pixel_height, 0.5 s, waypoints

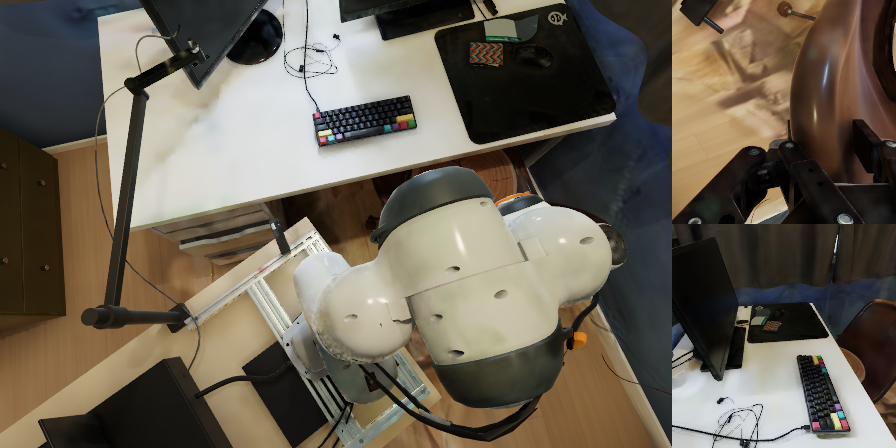R 404 958 107, -4 100 -3, 19 4 98, 43. Camera 1046, -3 97 24, 100 3 0

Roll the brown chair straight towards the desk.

R506267086500514498458
